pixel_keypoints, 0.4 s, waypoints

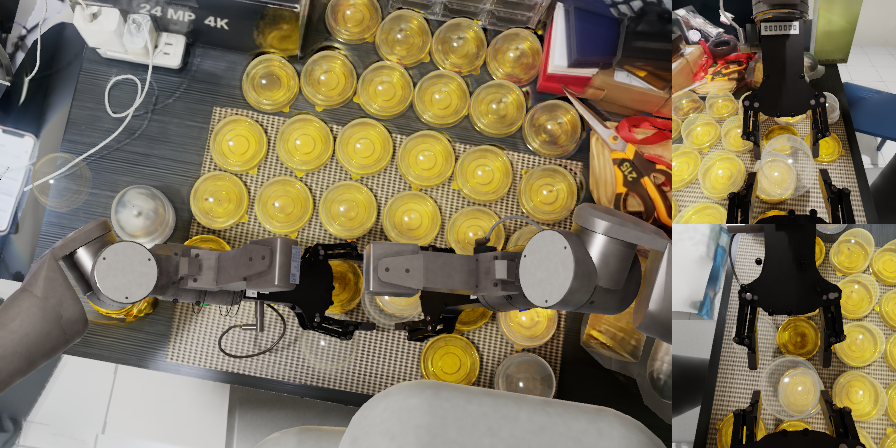R 78 76 1037, -50 15 85, 6 -98 21, 60. L 30 74 1032, 92 13 36, -5 98 -21, 64. Camera 1116, 0 -20 -98

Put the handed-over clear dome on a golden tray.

R720589507642656507644553506 L328579476429655500430534502
